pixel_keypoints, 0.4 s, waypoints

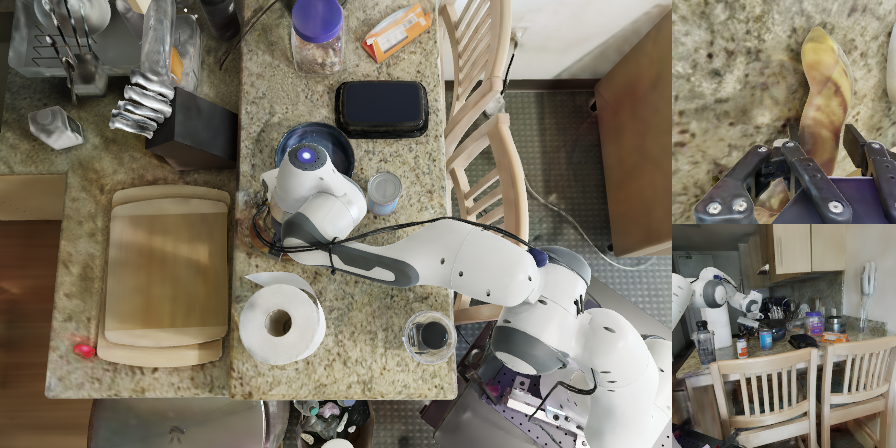R -131 54 1250, -23 51 83, -27 78 -56, 45. Camera 1253, -1 -22 -98

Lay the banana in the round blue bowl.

R451495500447522496440549503
